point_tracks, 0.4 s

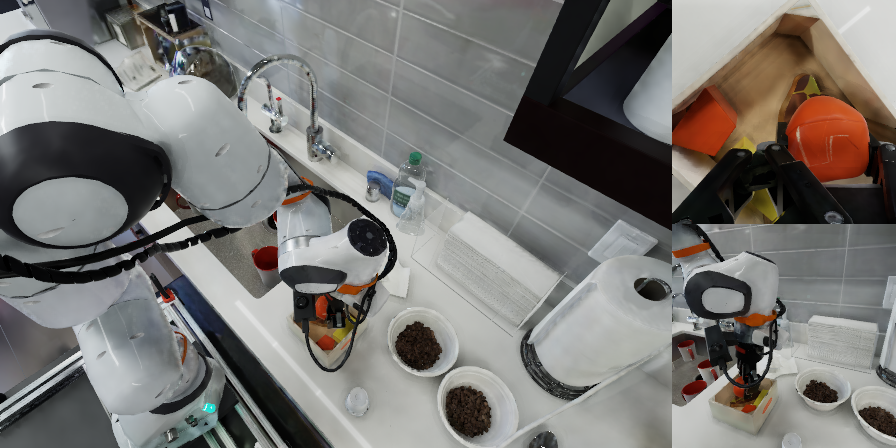R -18 198 892, -21 53 82, -8 -85 52, 50. Camera 1047, 0 -61 -79
0: (339.5, 289.7, 0.793)
1: (329.3, 324.8, 0.873)
2: (327.0, 295.4, 0.910)

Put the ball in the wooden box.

0: (338.9, 291.9, 0.799)
1: (330.2, 328.7, 0.878)
2: (327.4, 294.5, 0.920)
